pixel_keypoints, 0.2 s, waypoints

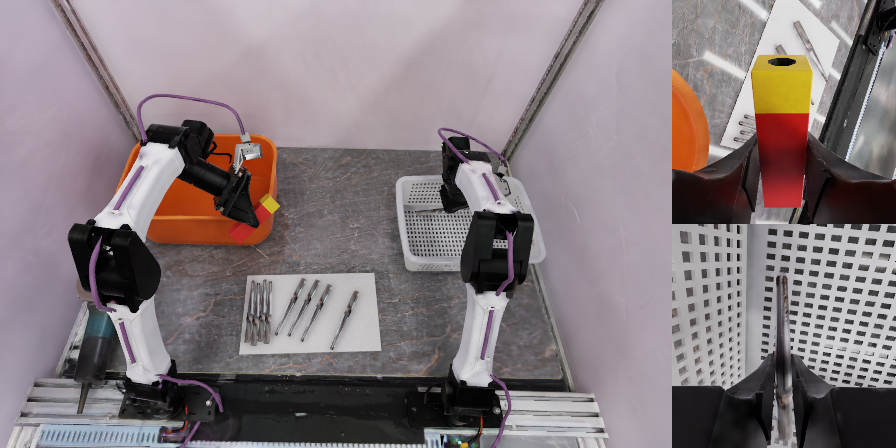R 314 -43 1040, 41 30 86, 11 92 -38, 13. L -181 -14 839, 79 41 46, 36 30 -88, 32. Camera 913, 1 -55 -84

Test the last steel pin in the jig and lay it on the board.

R605443444610448453615456459 L366454500419493517417489483
